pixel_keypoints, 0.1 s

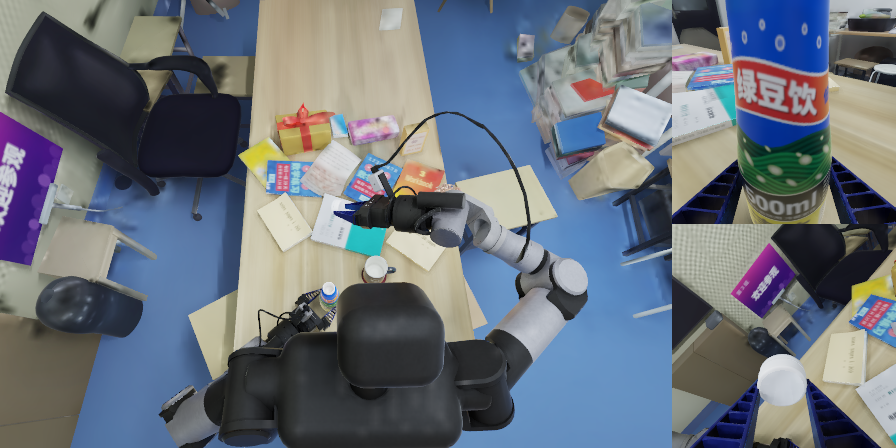R 12 -39 931, -87 -14 47, 48 -43 77, 41. L -17 240 1172, 73 -57 38, 68 67 -30, 68. Camera 1261, -2 -39 -92

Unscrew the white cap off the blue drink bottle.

R547486500503480517507476484 L467646515500618519490603509
